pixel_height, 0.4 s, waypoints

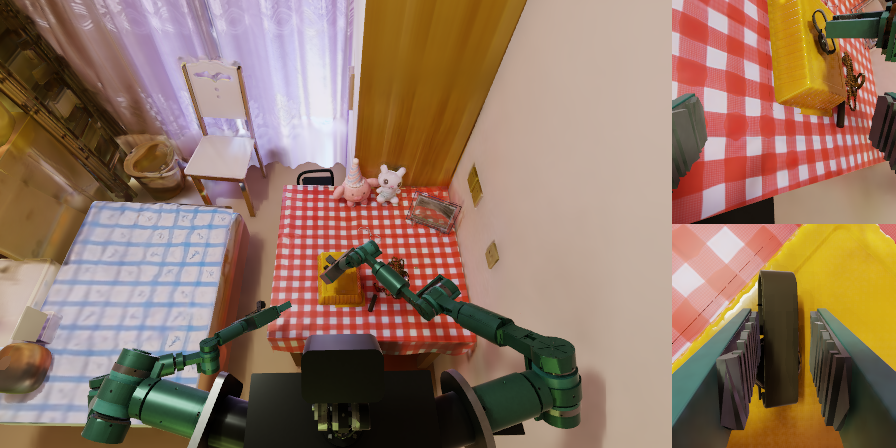R -23 1285 628, -27 91 33, 71 -4 70, 24. L -208 1235 451, 61 54 58, 69 -72 -5, 79. Camera 1383, 0 83 55, 100 0 0

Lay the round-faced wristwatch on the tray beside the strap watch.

R332270098499500500511 L281308148500500501501
